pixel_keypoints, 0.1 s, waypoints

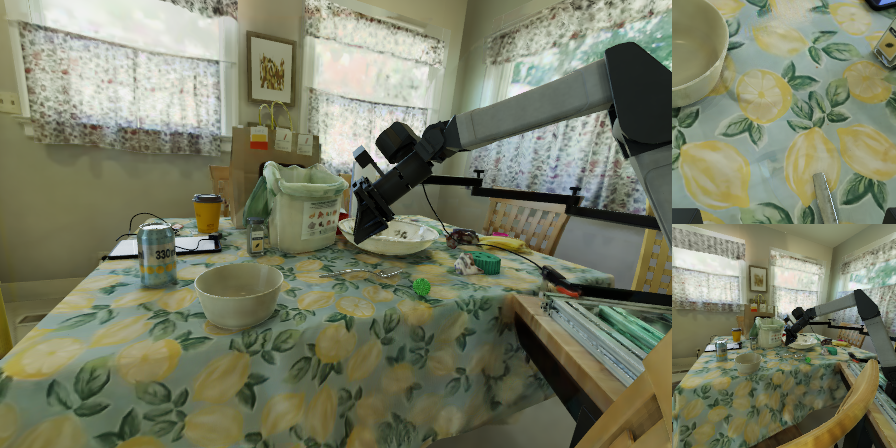R 50 27 603, -77 59 24, 2 -36 93, 29. Camera 276, 7 -97 -22

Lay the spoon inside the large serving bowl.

R562490615523545605521530607
